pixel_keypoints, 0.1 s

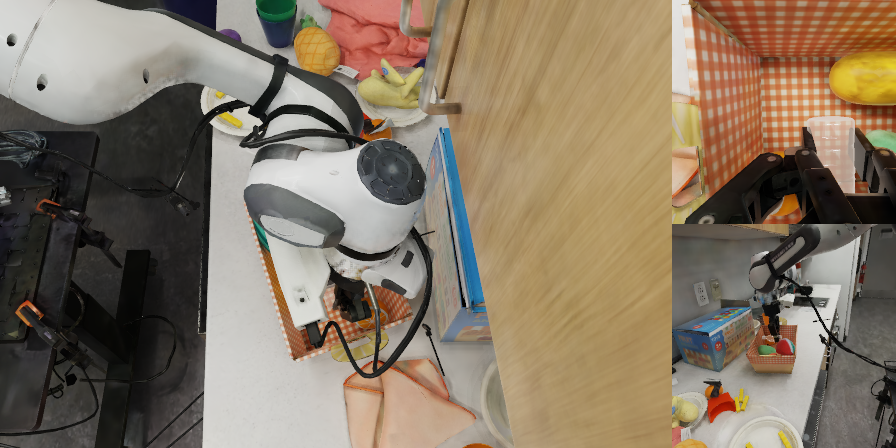R 0 103 823, -15 45 88, -31 -87 39, 31. Camera 848, 0 -46 -89

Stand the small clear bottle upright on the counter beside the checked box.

R450551403464579441458559423
